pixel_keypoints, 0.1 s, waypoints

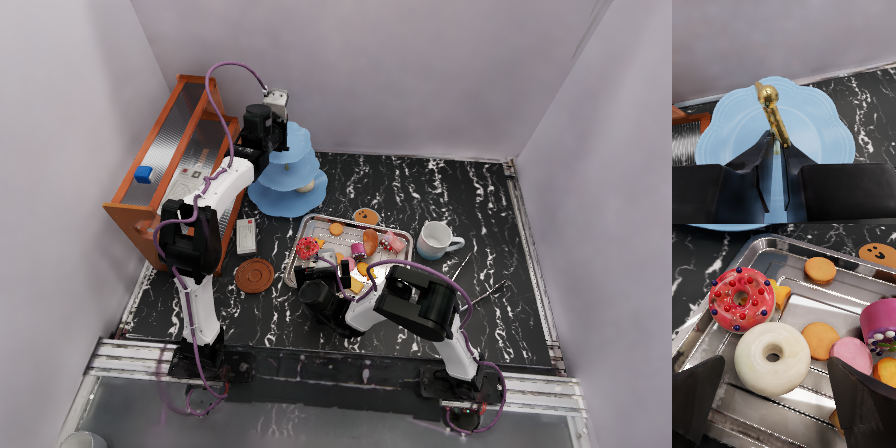R -38 122 1041, -10 -67 73, 99 -11 4, 90. L -148 -255 1040, 23 -58 78, 97 22 -12, 7. Camera 973, 2 -56 -83

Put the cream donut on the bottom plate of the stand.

R489612515464563511506557514 L432391499450365500444364499
